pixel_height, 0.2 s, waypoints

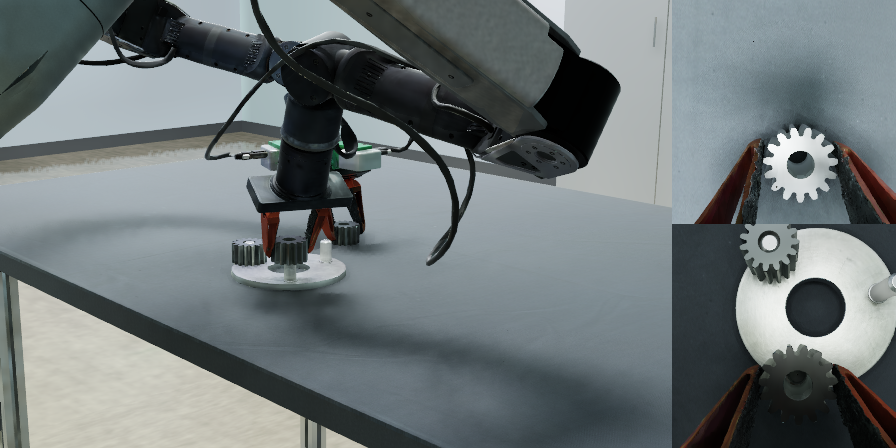R -51 303 1159, -16 91 39, 93 1 36, 42. L 10 335 1372, 28 91 -32, -75 0 -66, 42. Camera 353, 0 23 97, 100 0 0

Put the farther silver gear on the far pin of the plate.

R291262032500500500458 L344222029500499501458
